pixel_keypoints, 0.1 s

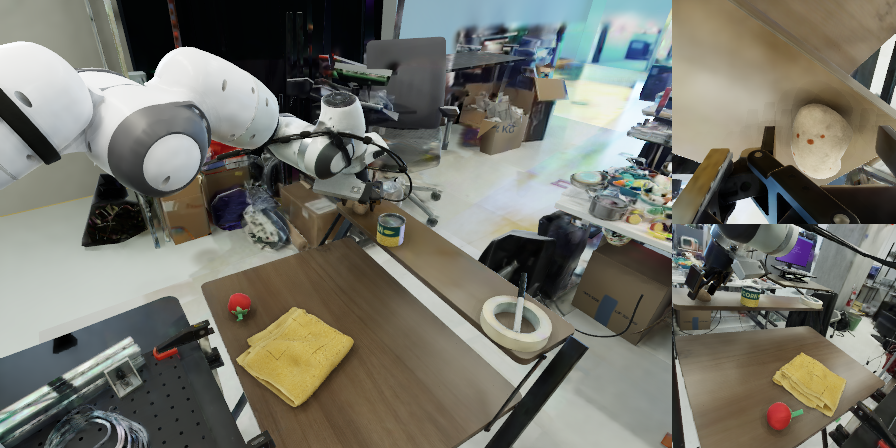R 61 -50 1048, 16 58 80, -92 -20 33, 75. Camera 649, 0 -85 -52

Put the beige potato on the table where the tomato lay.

R519428502533476508514470496
